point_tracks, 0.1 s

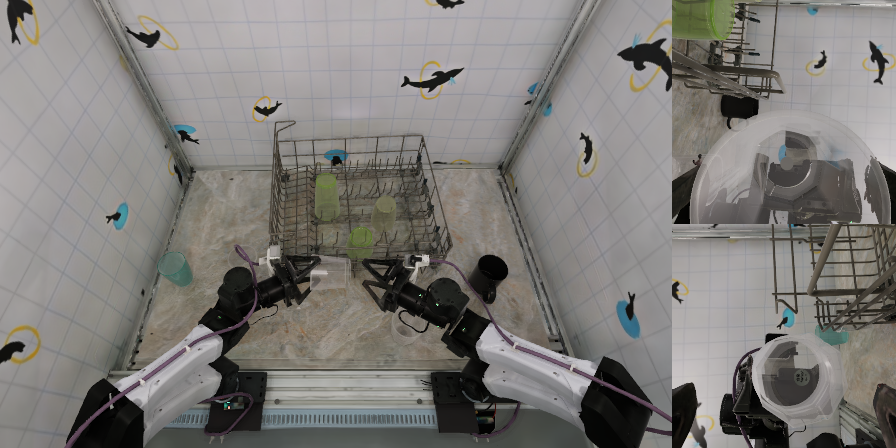R 73 115 814, -83 -41 38, 6 60 80, 95. L -48 109 833, 87 -35 34, 5 -63 -77, 82. Camera 971, -2 -57 -82
0: (416.0, 299.9, 0.769)
1: (368.1, 261.1, 0.768)
2: (367.8, 285.9, 0.860)
10: (267.2, 292.3, 0.792)
11: (315.4, 258.7, 0.794)
12: (315.3, 281.8, 0.872)

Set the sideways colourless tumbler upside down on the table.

0: (415.2, 300.7, 0.767)
1: (368.5, 260.5, 0.763)
2: (366.7, 284.6, 0.856)
10: (265.1, 292.6, 0.785)
11: (311.7, 257.2, 0.782)
12: (314.1, 278.1, 0.860)
